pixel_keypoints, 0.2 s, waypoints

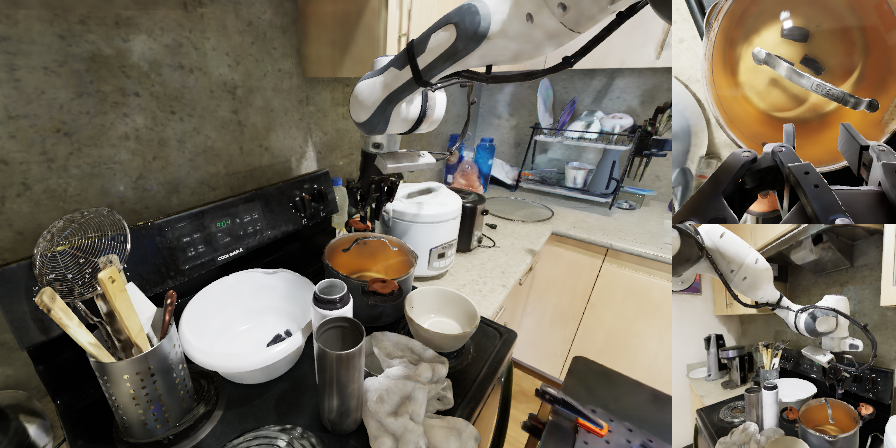R 83 -16 788, -3 88 47, -85 22 -47, 34. Camera 542, -2 -91 -42

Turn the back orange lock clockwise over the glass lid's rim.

R534416528537480535524490524
